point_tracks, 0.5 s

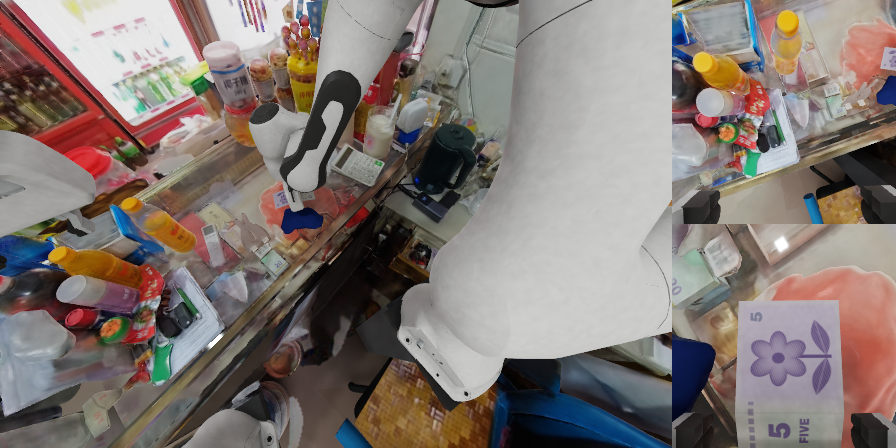R -134 -101 710, 6 47 88, -29 -84 46, 78. L -355 23 259, 1 49 87, 86 -45 24, 78. Camera 600, 0 -48 -88
0: (284.6, 166.8, 0.604)
1: (297.7, 204.7, 0.687)
2: (291.5, 181.4, 0.733)
10: (-171.2, 174.0, 0.154)
11: (82.4, 225.2, 0.271)
12: (-16.5, 264.4, 0.247)

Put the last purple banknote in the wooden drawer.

0: (284.4, 168.7, 0.614)
1: (297.4, 205.7, 0.698)
2: (291.2, 182.4, 0.743)
